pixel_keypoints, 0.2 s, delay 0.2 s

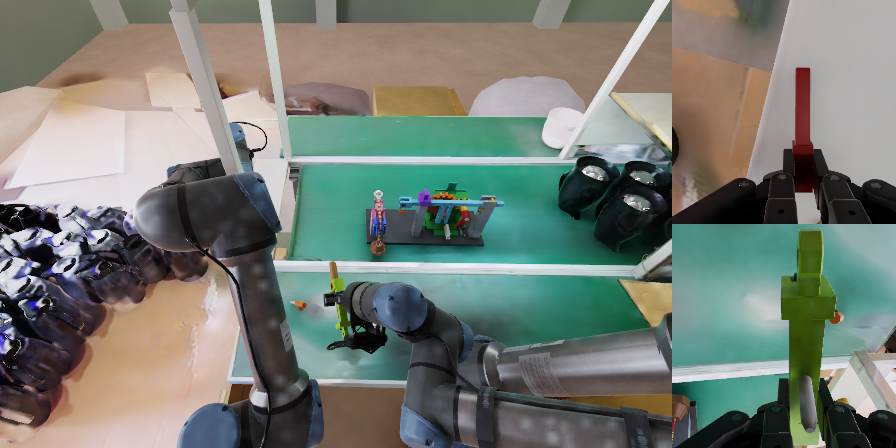R 11 178 819, -31 16 94, -95 0 -32, 19. L -313 -90 1214, -3 55 83, 97 -17 15, 14. Camera 914, -1 -65 -76

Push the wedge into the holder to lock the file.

R523612500508607496501609504 L387424422400460428393461430
